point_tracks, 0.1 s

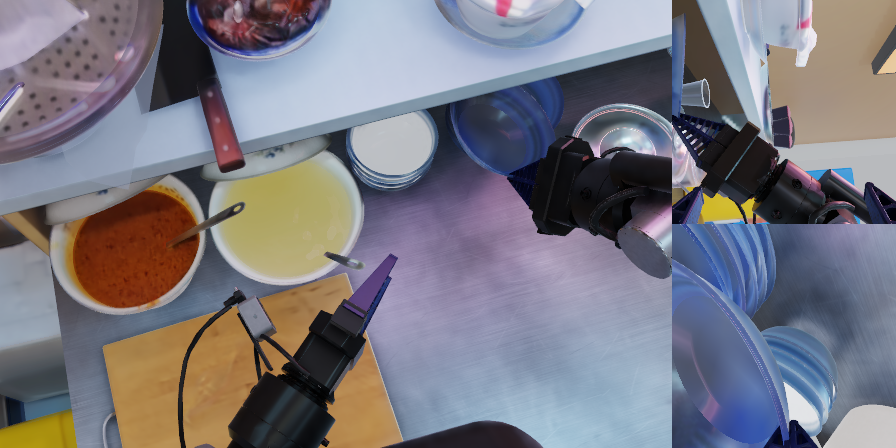R 244 -62 985, -32 -20 93, -19 97 14, 3. L 53 53 787, 52 -81 27, 0 -32 -95, 83. Camera 1084, 0 -37 -93
0: (569.7, 191.8, 0.874)
1: (517.1, 170.0, 0.984)
2: (513.4, 186.3, 0.987)
10: (327.2, 367.9, 0.754)
11: (388.5, 259.9, 0.738)
12: (382.3, 284.1, 0.835)

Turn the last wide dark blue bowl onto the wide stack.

0: (562.2, 170.2, 0.886)
1: (519.2, 151.2, 0.999)
2: (516.4, 165.5, 1.002)
10: (326.2, 367.6, 0.755)
11: (387.0, 259.2, 0.739)
12: (380.8, 284.1, 0.838)
